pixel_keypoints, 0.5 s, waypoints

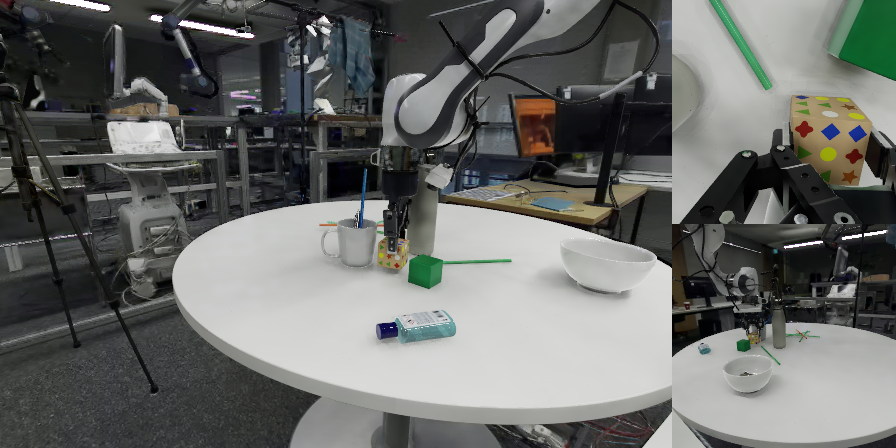R 131 47 777, -1 96 27, -43 24 -87, 54. Camera 305, 1 -97 -26

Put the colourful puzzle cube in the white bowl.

R580378458582463433577468478
